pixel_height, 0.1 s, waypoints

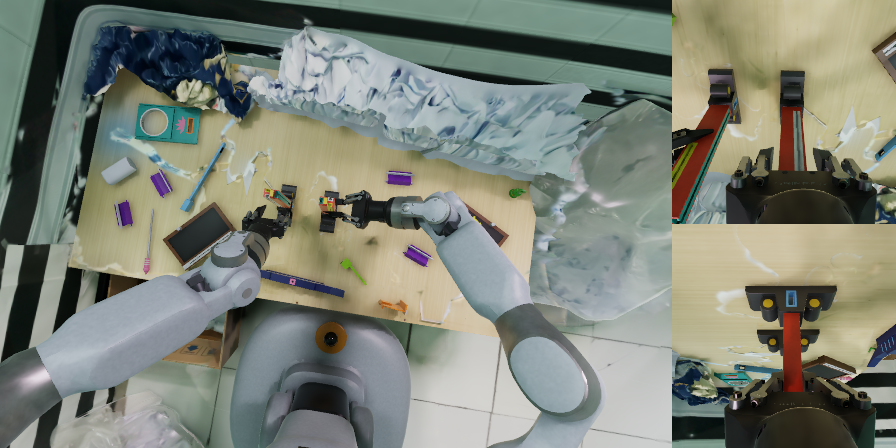R -31 873 99, -85 51 12, -14 -1 -99, 20. L -157 826 90, 8 87 49, -99 1 14, 48. Camera 987, -1 100 6, 100 1 0

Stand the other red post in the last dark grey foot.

R327207115500500500514 L275209160500500501500
